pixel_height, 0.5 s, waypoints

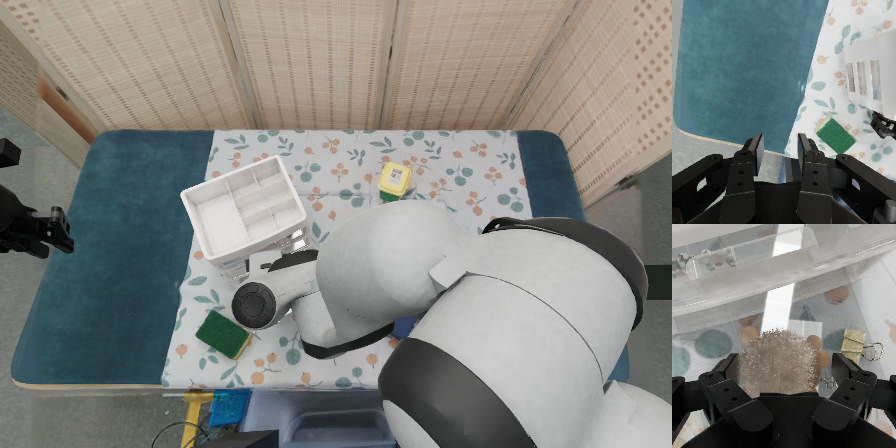R -139 842 231, -3 94 33, 99 -2 14, 82. L -454 516 212, 0 100 0, 97 0 23, 32. Camera 872, -1 90 43, 100 1 0

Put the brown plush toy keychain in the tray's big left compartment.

R284291030500500500499 L051246356500500500501
